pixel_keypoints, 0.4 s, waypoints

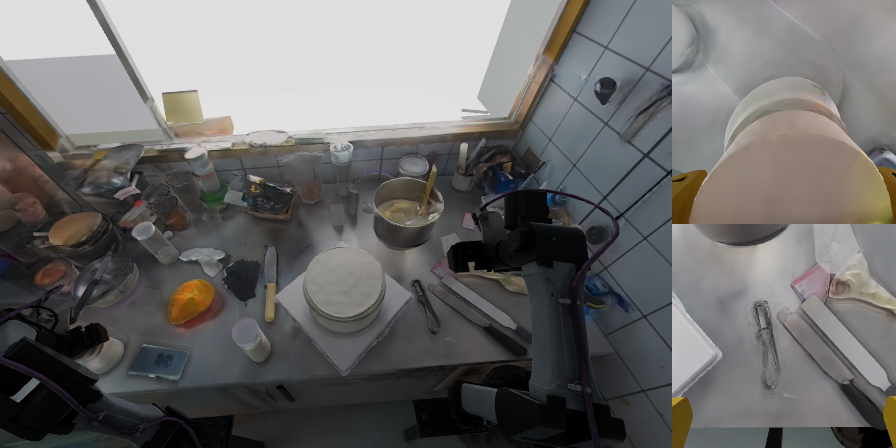R 328 82 659, -1 22 98, 100 -5 2, 93. L -681 337 765, -10 46 88, 83 -45 32, 78. Camera 880, -3 -65 -76

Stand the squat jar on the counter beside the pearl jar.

R670543500 L199670449249667448224687464
